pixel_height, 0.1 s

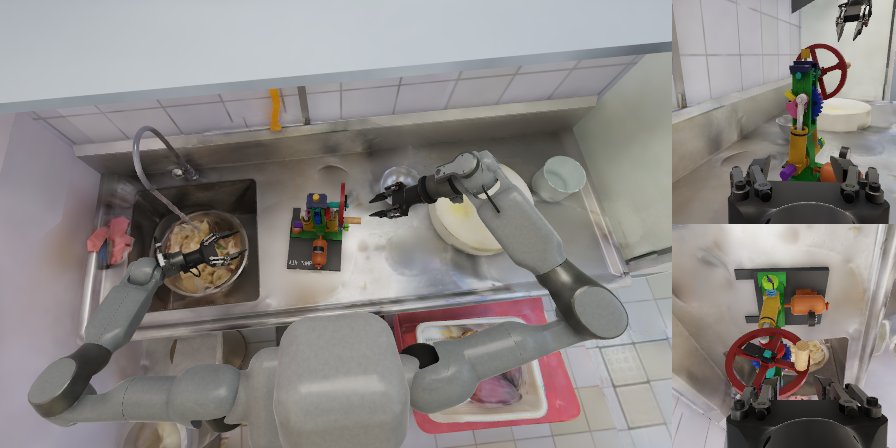R 90 907 371, -70 71 3, -5 0 -100, 41. L -325 1061 322, 89 18 43, 44 0 -90, 69. Camera 1285, -1 94 34, 100 2 0

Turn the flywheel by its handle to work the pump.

done
